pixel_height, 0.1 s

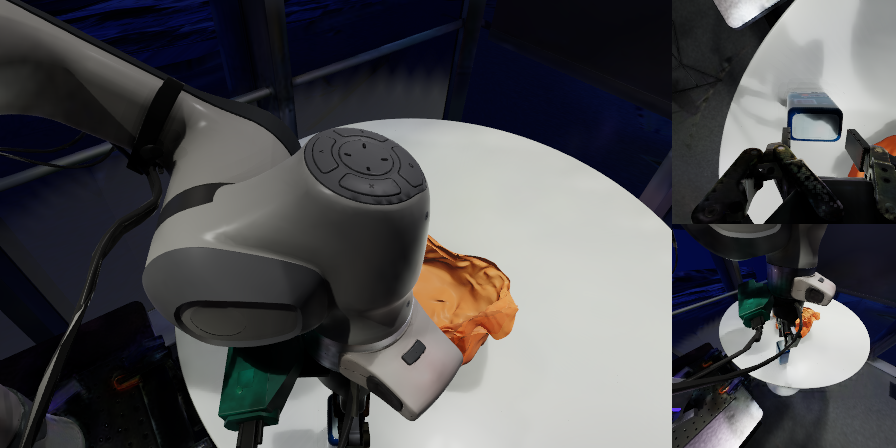R 14 498 197, 0 100 0, -3 0 100, 57. Camera 617, 0 72 69, 100 0 0

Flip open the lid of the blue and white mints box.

R349409116500500500501
